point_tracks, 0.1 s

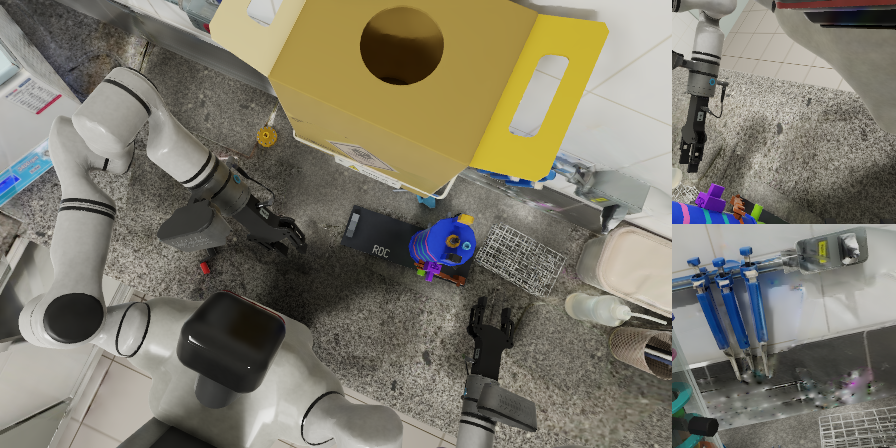R 316 171 754, 33 -82 47, 89 43 13, 49. L -77 40 645, 50 54 68, -85 17 50, 34. Camera 933, 0 -11 -99
0: (485.2, 369.7, 0.698)
1: (479.4, 302.6, 0.750)
2: (508.5, 316.6, 0.759)
10: (244.2, 207.5, 0.563)
11: (278.6, 249.5, 0.658)
12: (303.7, 245.3, 0.632)

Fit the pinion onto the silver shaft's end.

0: (489.2, 367.9, 0.691)
1: (483.4, 300.4, 0.743)
2: (511.3, 315.4, 0.755)
10: (234.5, 205.9, 0.576)
11: (268.0, 248.8, 0.670)
12: (292.7, 243.9, 0.645)
